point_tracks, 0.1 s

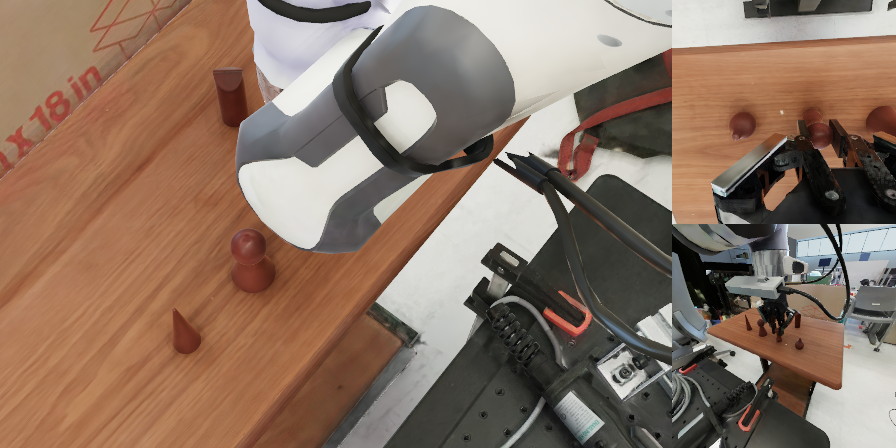R -10 -32 883, 1 42 91, -66 69 -31, 28. Camera 831, 0 -43 -90
0: (320.7, 116.7, 0.774)
1: (342.1, 169.2, 0.890)
2: (306.3, 205.9, 0.876)

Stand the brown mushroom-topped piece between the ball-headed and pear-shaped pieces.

0: (317.0, 112.8, 0.778)
1: (327.0, 177.2, 0.890)
2: (312.1, 192.4, 0.884)
